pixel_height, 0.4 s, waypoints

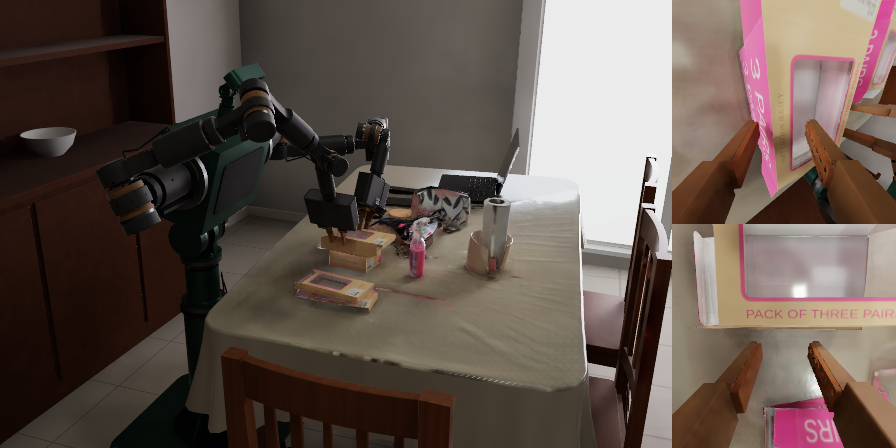R 5 724 1857, 16 94 29, 87 0 -49, 31. L 79 718 1940, -24 87 -43, -44 -50 -75, 32. Camera 819, 0 34 94, 100 0 0

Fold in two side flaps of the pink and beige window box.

R336236103509500495485 L363227101500500500499
